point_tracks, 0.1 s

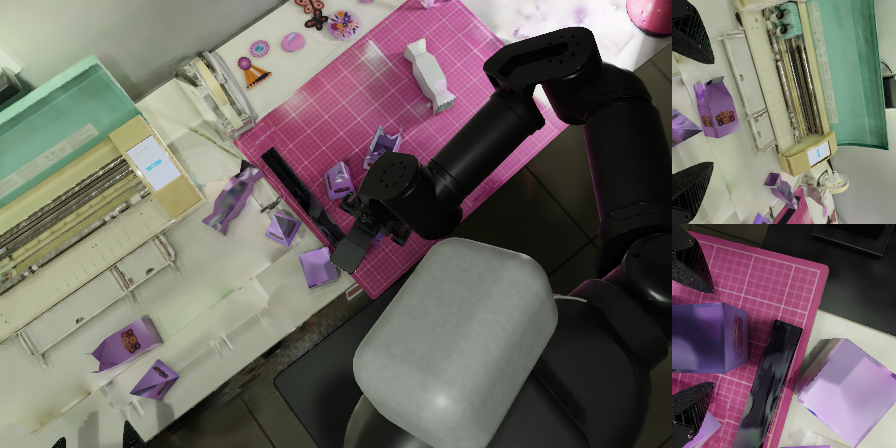R 74 3 1117, -1 19 98, -85 -53 9, 87. L -366 307 847, -21 -68 70, 97 -24 6, 92. Camera 1130, 0 -19 -98
0: (377.5, 213.5, 0.999)
1: (395.5, 239.8, 1.112)
2: (350.0, 211.7, 1.122)
10: (88.1, 506.8, 0.763)
11: (132.6, 415.6, 0.851)
12: (59.3, 434.9, 0.844)

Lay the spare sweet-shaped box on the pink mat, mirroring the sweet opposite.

0: (377.9, 212.7, 0.992)
1: (395.7, 239.2, 1.105)
2: (350.2, 211.2, 1.114)
